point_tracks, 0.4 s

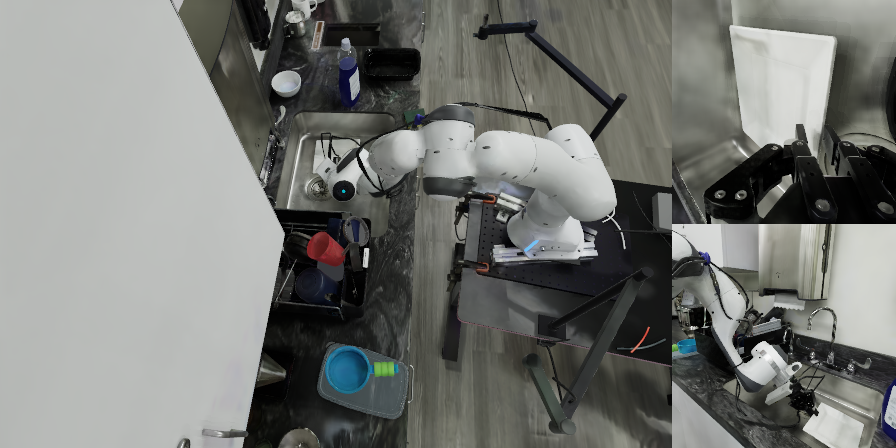R 0 -203 1549, -7 -30 95, 3 95 30, 22. Camera 1324, -10 -46 -88
0: (338.4, 177.4, 1.435)
1: (335.9, 166.0, 1.543)
2: (336.2, 176.8, 1.556)

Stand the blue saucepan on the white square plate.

0: (339.5, 175.5, 1.392)
1: (337.3, 166.9, 1.504)
2: (337.4, 178.1, 1.513)
